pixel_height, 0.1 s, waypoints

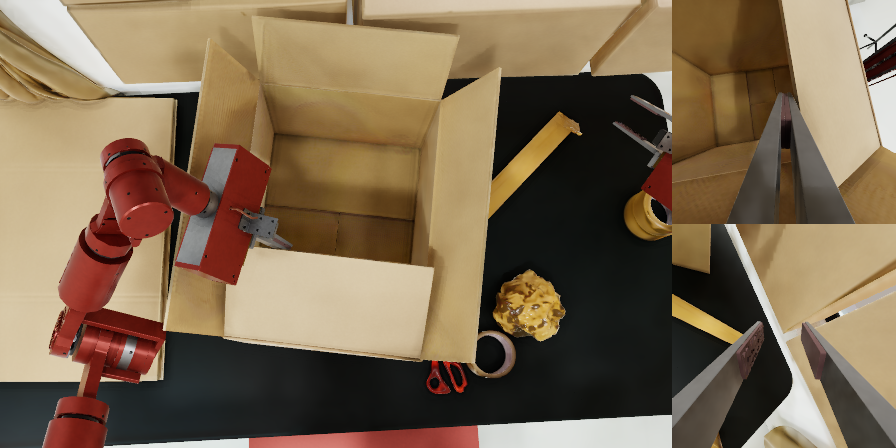R 472 980 378, -46 53 71, 38 -60 70, 39. L -78 919 156, 47 87 -15, -26 -3 -97, 0. Camera 1221, 0 98 20, 100 0 0

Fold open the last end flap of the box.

R631114241500500500501 L279250315500500500500
